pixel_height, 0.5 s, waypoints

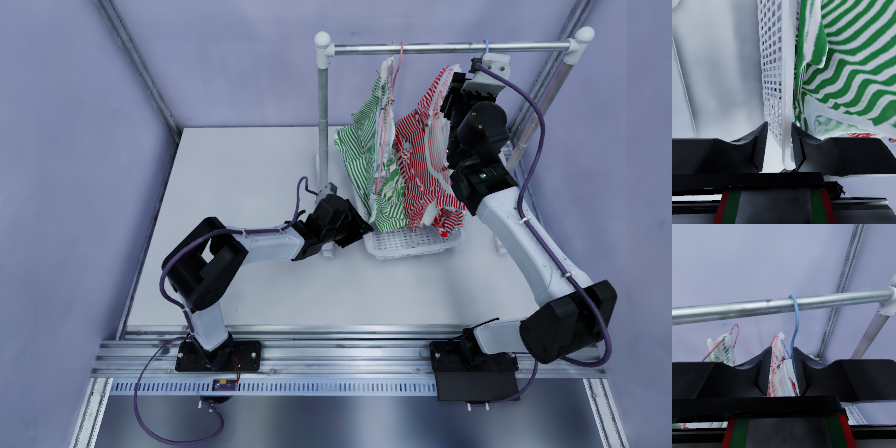R 250 490 609, 20 -20 96, 98 0 -21, 34. L 56 864 487, 54 61 58, 69 -71 10, 35. Camera 951, -2 86 51, 100 2 0

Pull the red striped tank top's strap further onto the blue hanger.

R476094491500504500512 L352233134503498496504
